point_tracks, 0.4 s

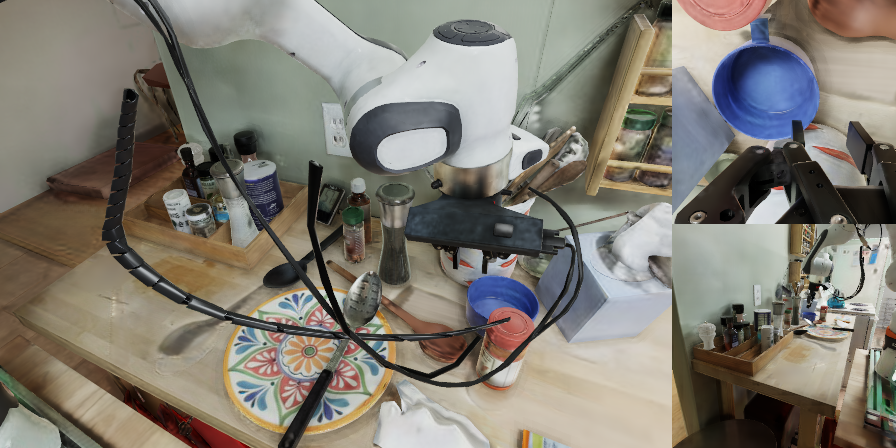R 205 58 596, 23 70 68, -90 -12 43, 38. Camera 528, -8 -81 -58
0: (471.1, 205.0, 0.514)
1: (491.2, 265.6, 0.584)
2: (451.4, 259.5, 0.608)

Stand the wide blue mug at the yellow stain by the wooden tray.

0: (465.9, 248.1, 0.558)
1: (486.6, 298.8, 0.628)
2: (449.8, 292.3, 0.653)
